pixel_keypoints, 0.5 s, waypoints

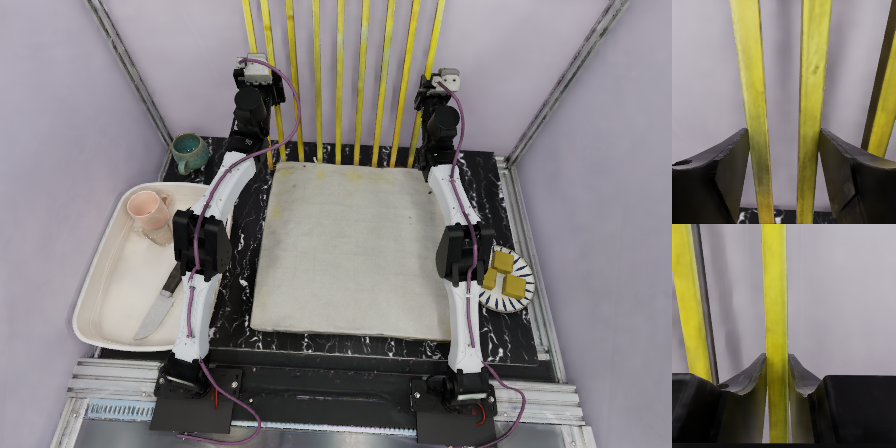R 240 -382 967, 0 -99 16, 100 0 1, 15. L -184 -383 952, 0 -95 33, 100 0 1, 58. Camera 985, 2 -49 -87

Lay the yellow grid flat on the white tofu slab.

R601328430596254411604254410 L421318429430247410414248411
